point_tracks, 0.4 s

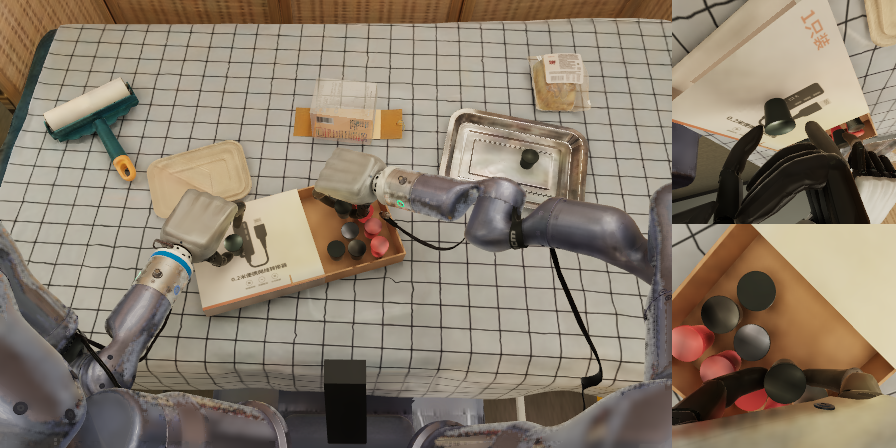R 14 -25 910, -6 55 84, -88 -43 21, 23, tips -1 97 113, -16 119 140, -25 79 102, -36 79 79, -53 78 71. L -164 25 850, 60 34 72, 26 -94 22, 39, tips 35 90 118, 61 123 134, 54 77 86, 61 79 67, 72 81 52. Camera 860, -2 -41 -91
0: (349.9, 164.2, 0.810)
1: (355.3, 214.8, 0.905)
2: (332.7, 204.0, 0.915)
3: (-0.001, 0.097, 0.113)
4: (-0.016, 0.119, 0.140)
5: (-0.025, 0.079, 0.102)
6: (-0.036, 0.079, 0.079)
7: (-0.053, 0.078, 0.071)
10: (169.7, 213.1, 0.763)
11: (237.8, 222.2, 0.856)
12: (226.6, 257.6, 0.843)
13: (0.035, 0.090, 0.118)
14: (0.061, 0.123, 0.134)
15: (0.054, 0.077, 0.086)
16: (0.061, 0.079, 0.067)
17: (0.072, 0.081, 0.052)

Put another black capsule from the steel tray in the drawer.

0: (349.2, 169.0, 0.821)
1: (358.8, 220.7, 0.915)
2: (328.1, 205.9, 0.928)
3: (-0.002, 0.095, 0.117)
4: (-0.016, 0.122, 0.140)
10: (173.8, 219.7, 0.778)
11: (237.1, 240.0, 0.866)
12: (233.3, 251.8, 0.862)
13: (0.032, 0.094, 0.112)
14: (0.060, 0.115, 0.132)
